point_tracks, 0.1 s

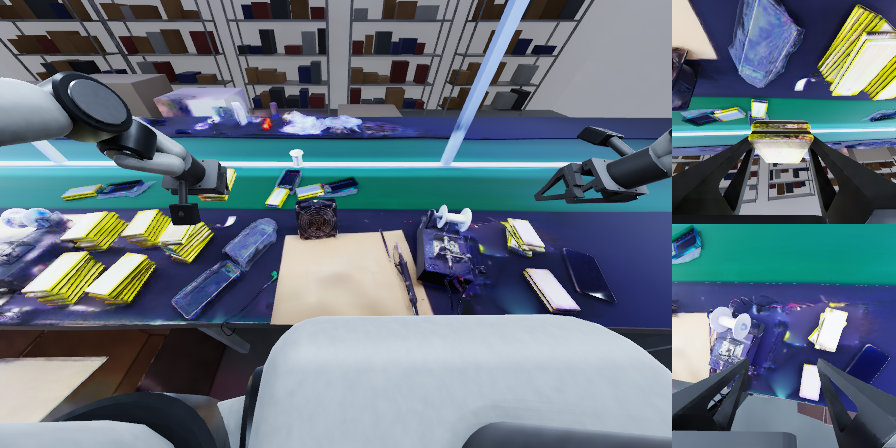R 498 -60 423, -16 31 94, 99 6 15, 85. L -308 -83 473, -11 23 97, -99 3 -12, 60. Base. Camera 494, 0 -70 -72
0: (648.9, 165.4, 0.311)
1: (538.1, 195.6, 0.416)
2: (575.7, 199.2, 0.431)
10: (180.7, 165.6, 0.357)
11: (196.5, 191.1, 0.468)
12: (230.6, 190.8, 0.477)
base: (0.000, 0.000, 0.000)

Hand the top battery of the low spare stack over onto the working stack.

0: (685.9, 179.4, 0.294)
1: (562.1, 210.0, 0.400)
2: (603.8, 212.8, 0.411)
10: (150.0, 169.1, 0.354)
11: (183.5, 196.0, 0.467)
12: (200.1, 195.5, 0.471)
